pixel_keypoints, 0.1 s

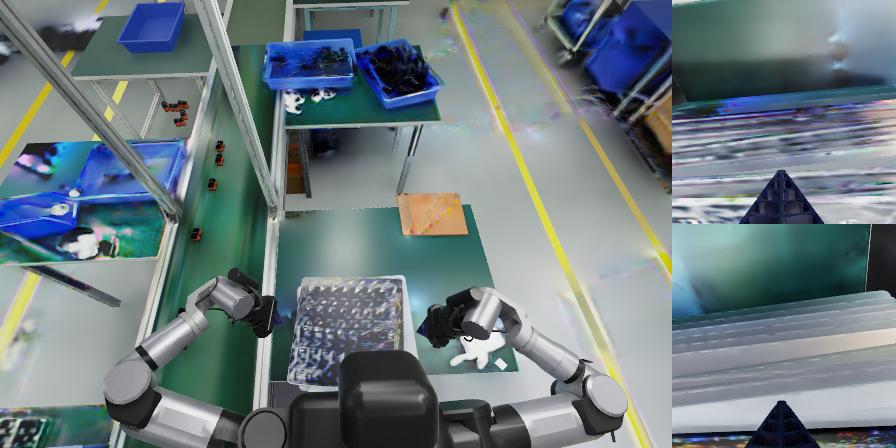R 267 344 1004, -27 46 85, -10 86 -50, 0. L -181 321 1024, 29 50 82, 7 -86 50, 0. Camera 1243, -1 -50 -87

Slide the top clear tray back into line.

R595650502577656502577666502 L434633502450643502449652502
